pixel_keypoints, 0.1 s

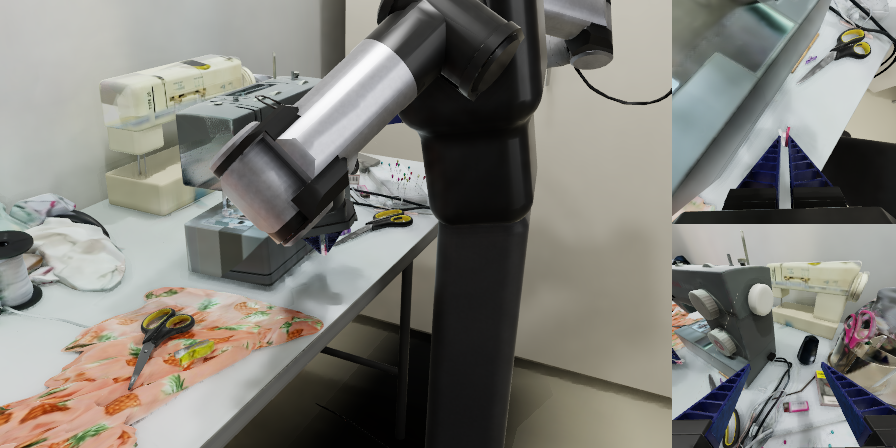R 70 -237 1573, -96 30 2, -10 -38 92, 103. L -23 42 1272, 3 53 85, 98 -19 9, 12. Camera 586, 0 -92 -39

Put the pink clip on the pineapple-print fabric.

L465493465472558460461558461
